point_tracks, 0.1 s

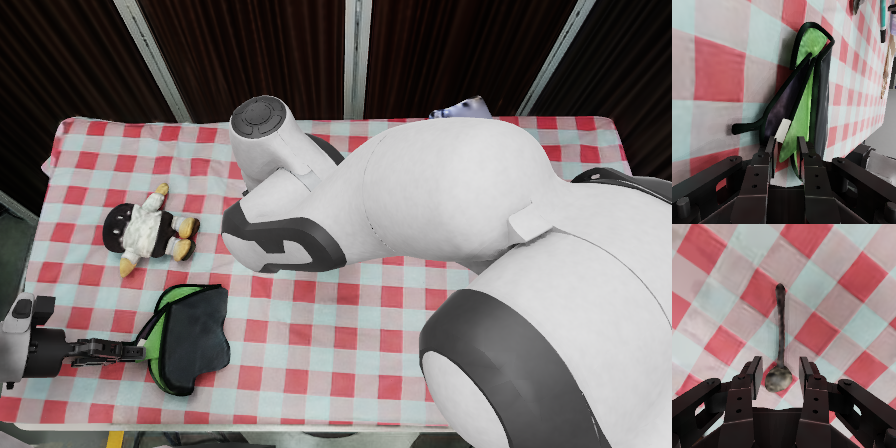R -91 -3 899, 1 39 92, 53 78 -34, 34. L -350 223 844, 80 17 57, 59 -37 -72, 18. Camera 895, -1 -39 -92
0: (278.4, 192.9, 0.789)
1: (278.9, 211.0, 0.908)
2: (293.4, 234.0, 0.890)
10: (51.6, 352.9, 0.776)
11: (134.4, 352.3, 0.830)
12: (127.9, 356.2, 0.858)

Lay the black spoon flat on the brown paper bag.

0: (278.3, 197.3, 0.800)
1: (278.8, 214.5, 0.919)
2: (293.2, 237.3, 0.902)
10: (51.3, 352.6, 0.774)
11: (132.7, 352.9, 0.835)
12: (129.2, 355.0, 0.850)
